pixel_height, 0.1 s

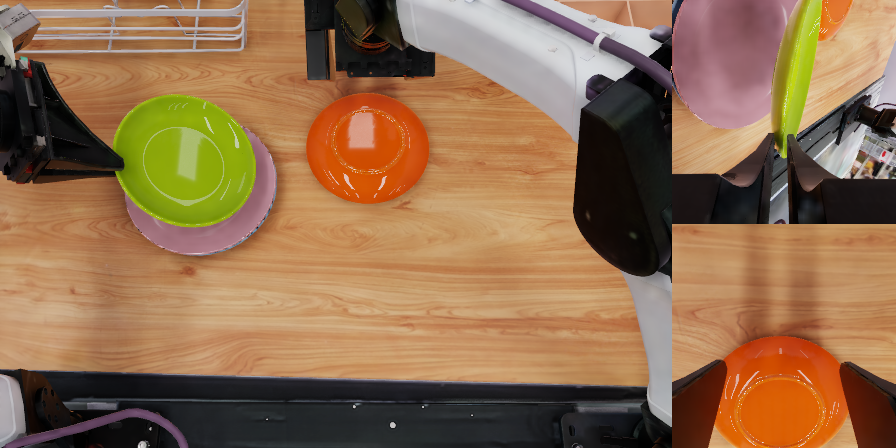R 29 631 429, 1 86 51, 100 -1 0, 84. L -238 564 279, 71 65 29, 66 -75 8, 6. Camera 698, -1 94 35, 100 1 0

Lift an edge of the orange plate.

L107158130496495469494
